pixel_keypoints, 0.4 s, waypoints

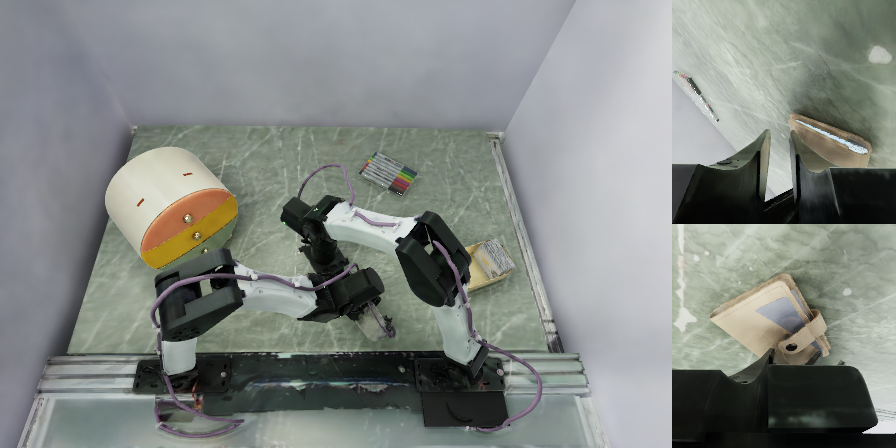R -14 142 983, -3 54 84, 87 -40 29, 0. L 44 142 986, 41 3 91, -58 78 23, 19. Camera 948, 4 -52 -85

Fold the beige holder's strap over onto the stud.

R497542493492580494499575494 L496599505509603505521582505
